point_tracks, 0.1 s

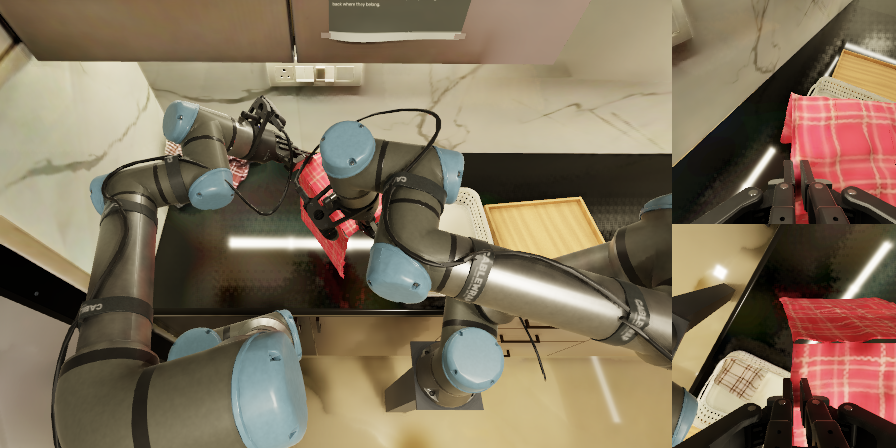R 55 -2 780, 12 33 94, -55 -76 34, 9. L -71 -159 871, 68 6 73, 50 69 -53, 9. Camera 996, 1 -50 -86
0: (358.6, 201.1, 0.668)
1: (365.8, 228.4, 0.775)
2: (358.0, 218.1, 0.785)
10: (264.4, 146.2, 0.784)
11: (308.8, 160.8, 0.863)
12: (303.3, 153.6, 0.878)

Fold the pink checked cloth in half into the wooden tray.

0: (366.6, 198.8, 0.660)
1: (372.0, 224.6, 0.769)
2: (366.3, 217.5, 0.776)
10: (267.9, 146.1, 0.776)
11: (311.7, 158.7, 0.858)
12: (307.6, 153.8, 0.869)
